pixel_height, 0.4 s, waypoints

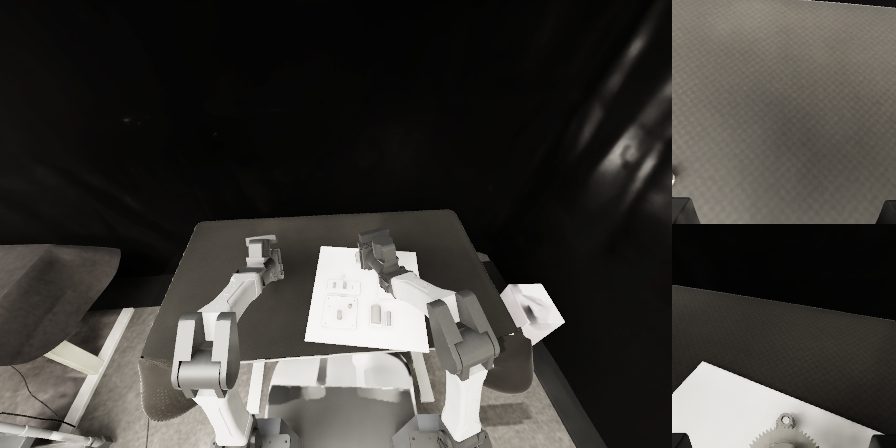R 91 771 585, -28 42 86, 95 0 31, 30. L -228 789 529, -3 68 73, 99 -6 9, 35. Camera 865, -1 72 70, 100 2 0

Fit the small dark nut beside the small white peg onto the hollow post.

R358255081505495502470 L252272081503489507499
